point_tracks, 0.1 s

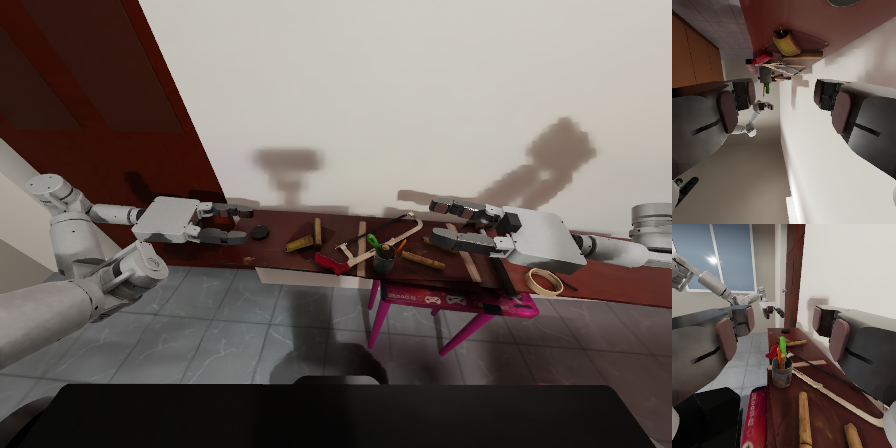R 250 -12 550, -96 -20 21, 29 -67 69, 101. L -290 1 708, 98 9 20, -7 -73 68, 101. Base. Camera 633, 0 -71 -70
0: (487.5, 228.9, 0.525)
1: (435.5, 236.1, 0.509)
2: (434.5, 204.7, 0.592)
10: (206.3, 221.1, 0.684)
11: (250.4, 211.5, 0.749)
12: (242.7, 239.0, 0.667)
base: (0.000, 0.000, 0.000)

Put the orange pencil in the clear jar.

0: (488.7, 228.7, 0.523)
1: (436.5, 235.8, 0.507)
2: (435.4, 204.4, 0.590)
10: (206.5, 221.1, 0.685)
11: (250.5, 211.5, 0.749)
12: (242.9, 238.9, 0.667)
base: (0.000, 0.000, -0.001)
